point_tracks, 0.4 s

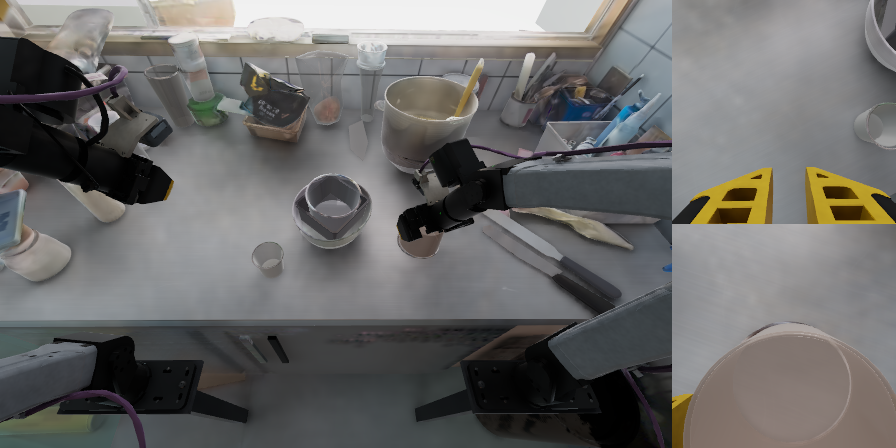R 204 2 641, -14 25 96, 94 -26 21, 92. L -289 -63 462, 23 11 97, 90 34 -25, 12. Camera 568, 1 -61 -79
0: (453.5, 209.1, 0.527)
1: (403.2, 231.5, 0.630)
2: (445.8, 218.7, 0.653)
10: (80.4, 162.3, 0.345)
11: (168.6, 188.7, 0.457)
12: (154.1, 182.7, 0.466)

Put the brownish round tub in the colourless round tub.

0: (453.4, 209.4, 0.527)
1: (404.1, 231.3, 0.630)
2: (444.9, 219.1, 0.653)
10: (80.3, 162.3, 0.345)
11: (168.2, 188.7, 0.457)
12: (154.3, 182.9, 0.465)
